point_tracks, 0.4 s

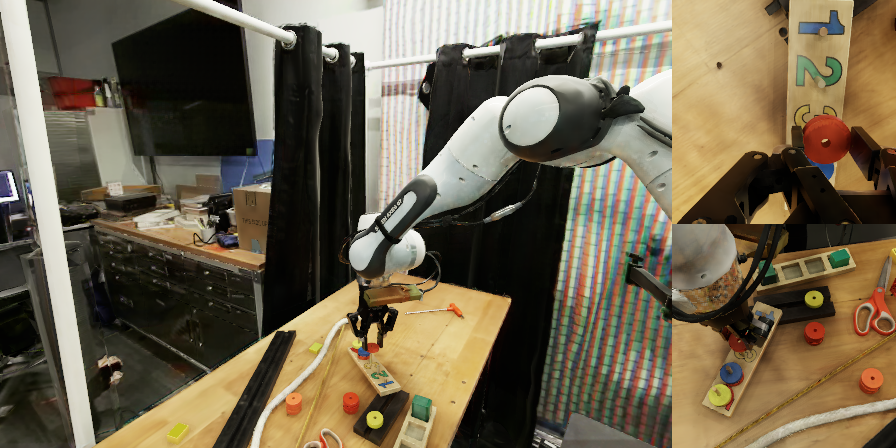R 95 313 847, 1 99 13, -94 5 -34, 35. Camera 597, -3 -97 -24
0: (373.0, 300.1, 0.832)
1: (382.1, 342.6, 0.857)
2: (362.9, 346.3, 0.838)

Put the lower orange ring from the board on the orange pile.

0: (370.4, 299.7, 0.827)
1: (373.4, 343.6, 0.846)
2: (366.4, 345.0, 0.839)
